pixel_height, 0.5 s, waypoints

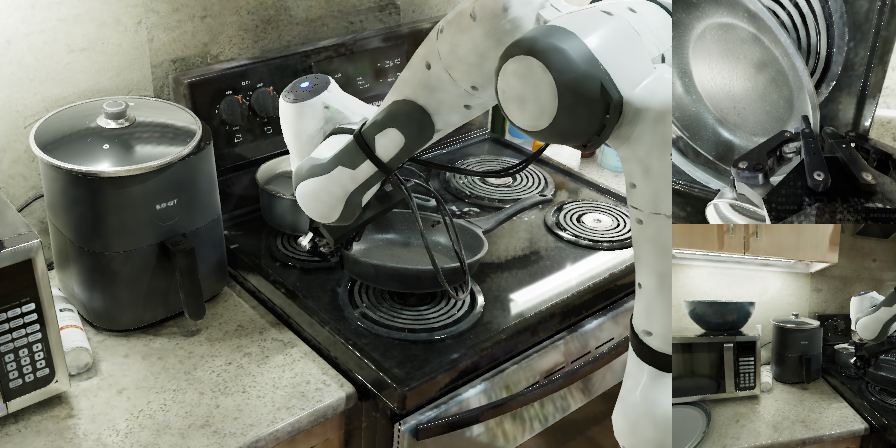R 13 724 1142, 15 95 25, -80 27 -53, 7. Camera 791, 0 50 87, 100 0 0

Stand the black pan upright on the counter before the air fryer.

R328283063521500491493
